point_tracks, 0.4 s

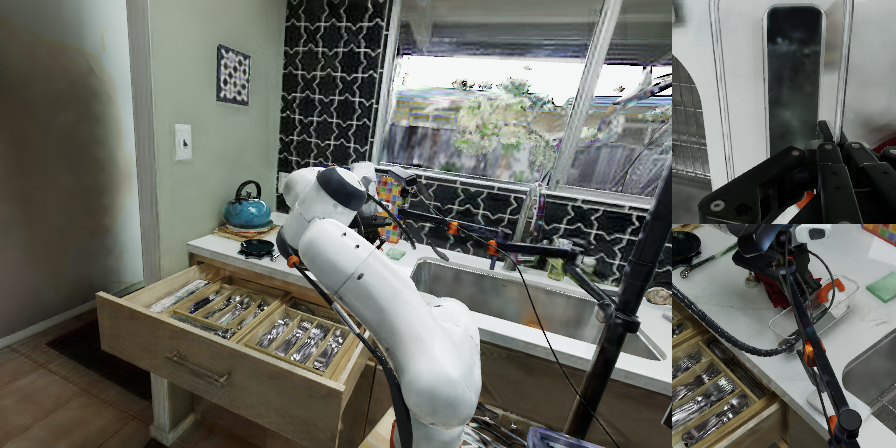R 124 127 1166, 12 96 25, -93 2 36, 3. Camera 747, 11 -95 -28
0: (367.6, 227.3, 1.136)
1: (373.8, 259.4, 1.162)
2: (367.6, 259.3, 1.170)

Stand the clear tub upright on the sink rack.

0: (366.9, 225.1, 1.134)
1: (384.2, 252.5, 1.162)
2: (379.5, 253.4, 1.175)
